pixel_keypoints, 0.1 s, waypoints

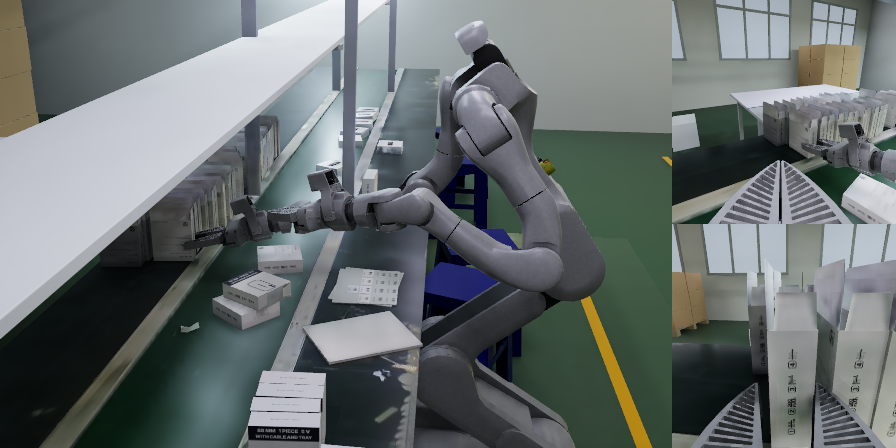R -419 50 2174, -97 22 11, 3 -34 94, 53. L -151 -22 1787, -78 3 63, 60 -27 75, 0. Base. Camera 848, 0 -94 -34

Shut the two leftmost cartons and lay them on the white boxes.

R394511499353531501358519497 L475484500440484500434488500 B500500500
